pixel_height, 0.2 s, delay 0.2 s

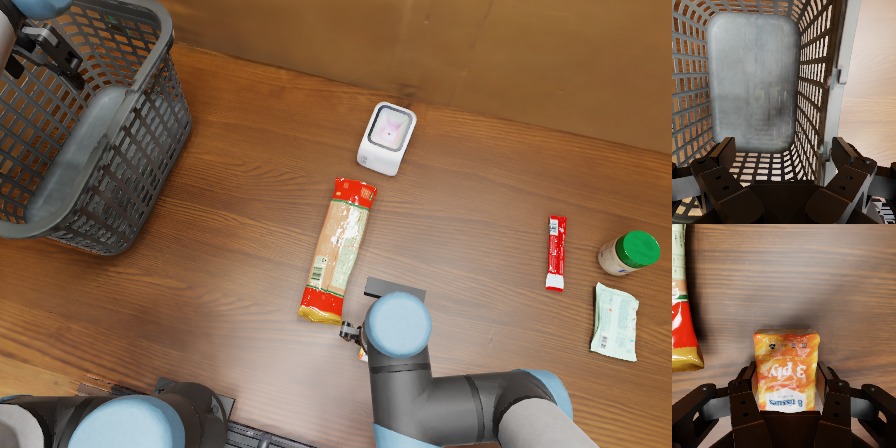R 73 797 63, 0 100 0, 97 0 -25, 49. L -389 474 382, 0 100 -1, 97 0 -26, 85. Camera 820, 0 94 34, 100 0 0

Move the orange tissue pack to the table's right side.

R376343026500500500451 L047078346500500500501
